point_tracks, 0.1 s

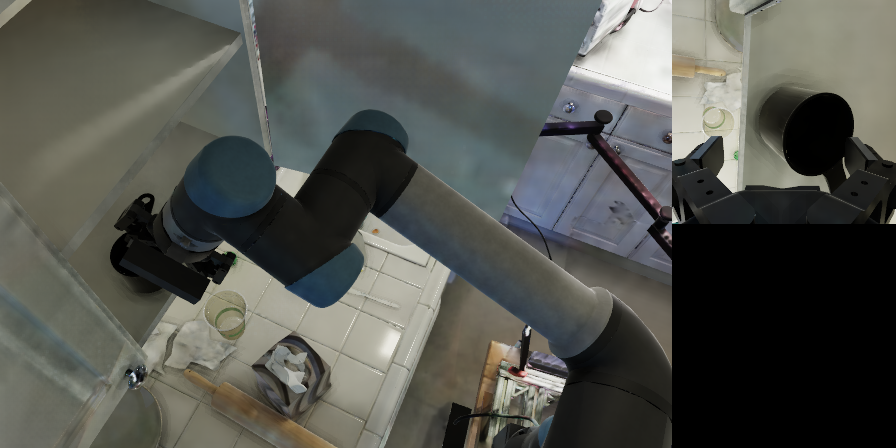R -226 44 778, -46 31 83, -82 -51 -26, 85. Camera 1263, 0 -53 -85
0: (188.2, 229.8, 0.679)
1: (200.1, 276.7, 0.792)
2: (129.1, 237.5, 0.765)

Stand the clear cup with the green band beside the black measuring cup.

0: (190.9, 229.3, 0.679)
1: (201.1, 275.7, 0.793)
2: (130.3, 235.9, 0.764)
